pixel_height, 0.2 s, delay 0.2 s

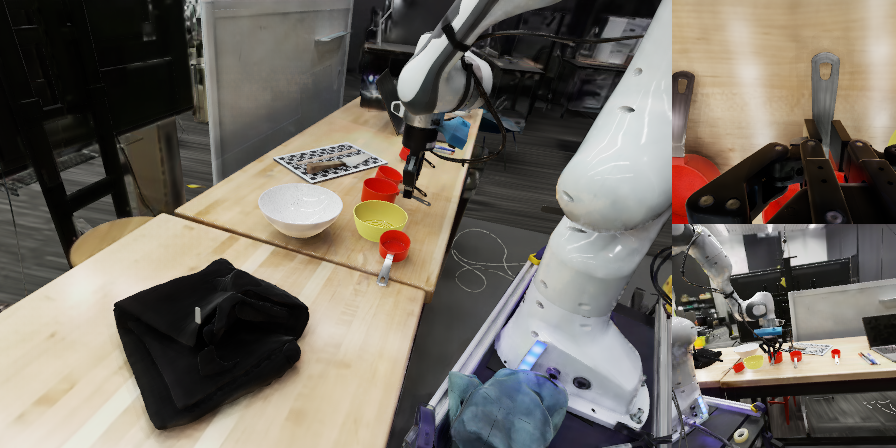R 210 411 834, 2 100 0, -35 1 -93, 15. Camera 469, 4 53 85, 100 -8 0

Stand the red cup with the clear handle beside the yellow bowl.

R406195045501501502485
